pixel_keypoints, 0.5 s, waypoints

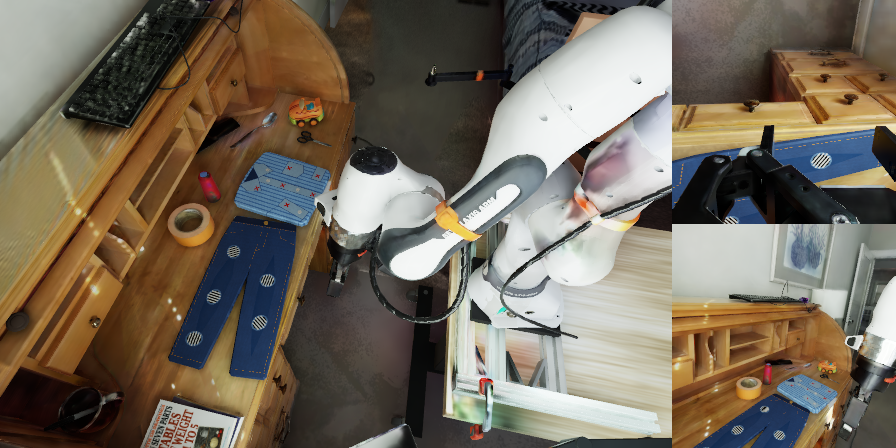R 0 119 845, -17 63 76, -20 73 -65, 75. Camera 1109, 0 -53 -85

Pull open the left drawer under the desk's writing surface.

R482653568474650559464705576
